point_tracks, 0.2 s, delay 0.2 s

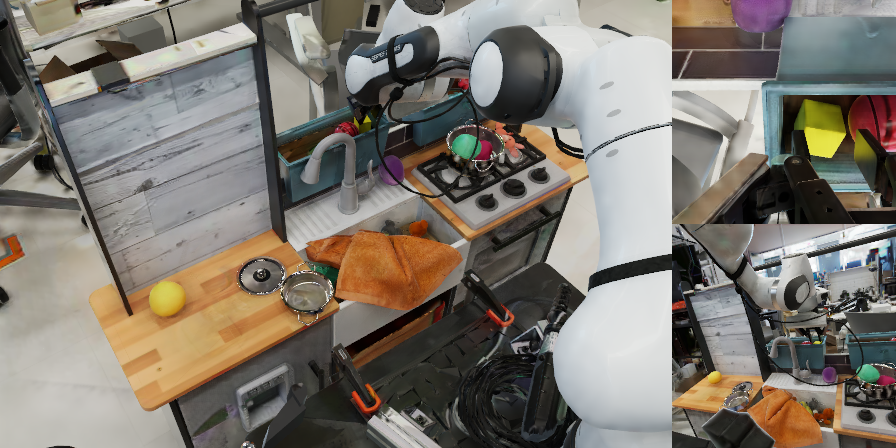R 67 -229 1344, -22 40 89, -84 40 -38, 36. Camera 992, 0 -69 -72
0: (383.9, 81.7, 1.237)
1: (378.7, 111.3, 1.355)
2: (356.9, 120.1, 1.334)

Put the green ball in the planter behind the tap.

0: (388.3, 71.6, 1.212)
1: (383.7, 102.8, 1.330)
2: (360.6, 111.1, 1.310)
